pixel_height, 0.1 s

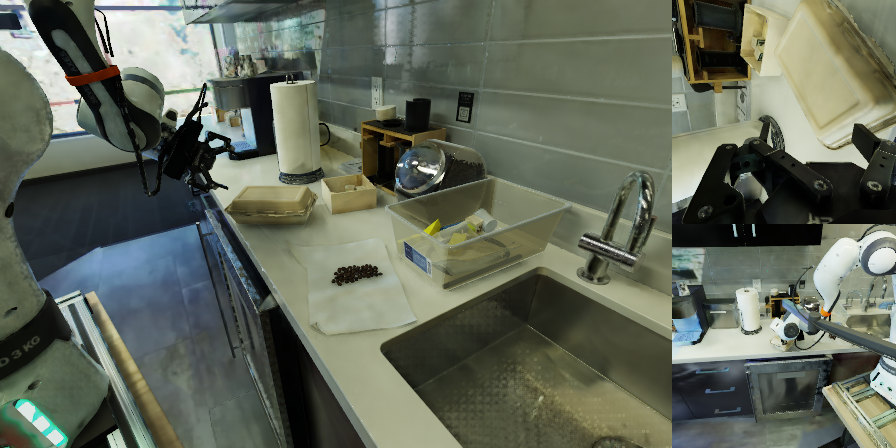R -284 282 866, 67 59 45, -47 81 -35, 88. Camera 418, -2 46 89, 100 5 0

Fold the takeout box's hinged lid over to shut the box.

R224163173503503500499
